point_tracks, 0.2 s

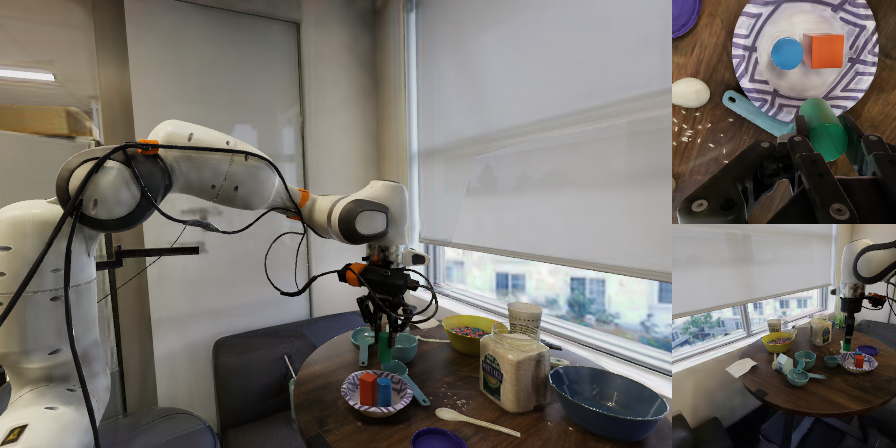R 108 256 721, 0 99 10, -82 -6 58, 30. Camera 439, -3 -100 -7
0: (385.8, 286.8, 0.708)
1: (395.2, 342.8, 0.706)
2: (375.0, 336.8, 0.735)

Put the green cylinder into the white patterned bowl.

0: (382.4, 287.5, 0.705)
1: (387.5, 342.4, 0.709)
2: (379.0, 340.3, 0.720)
